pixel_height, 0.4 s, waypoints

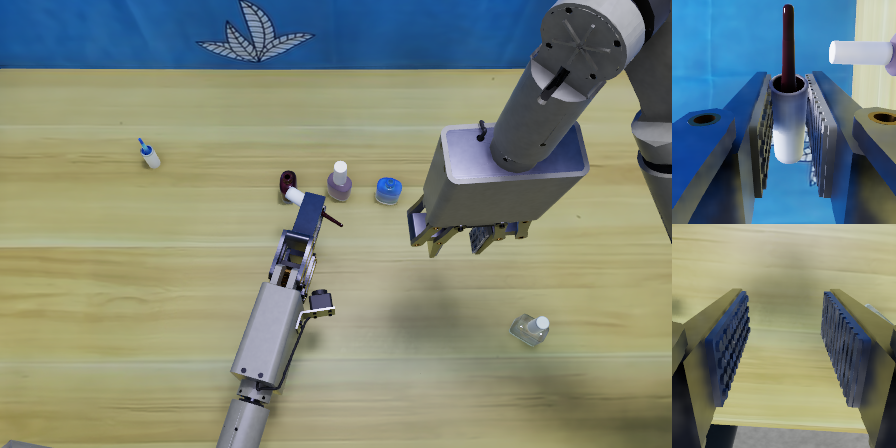R 126 580 183, -1 100 -1, 100 1 8, 35. L -16 660 242, 27 4 96, 3 100 -5, 14. Camera 777, 2 95 33, 100 -2 0

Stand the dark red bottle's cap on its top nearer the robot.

R459252187501507500501 L292219084464481413486
